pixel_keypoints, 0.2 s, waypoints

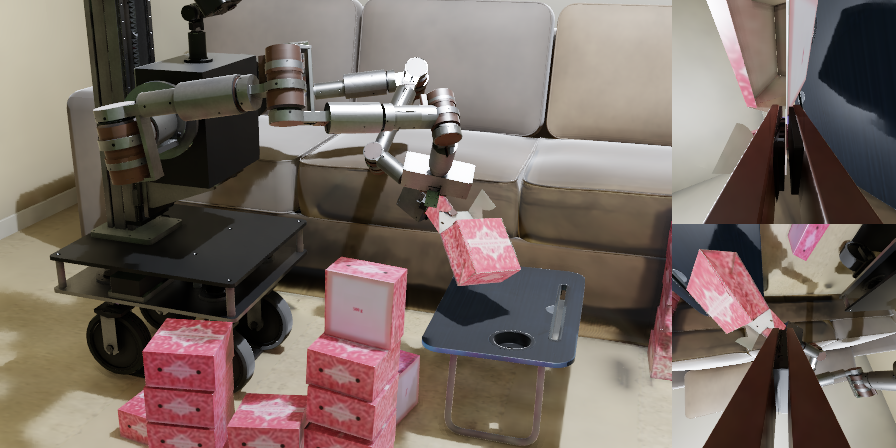R 214 -64 1773, 1 37 93, -97 -21 10, 0. L 295 -26 2064, 68 60 -42, -30 75 59, 3. Camera 1142, 0 -94 -34

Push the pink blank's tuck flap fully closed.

R600425503598461503589458503 L580448503614490504616483506
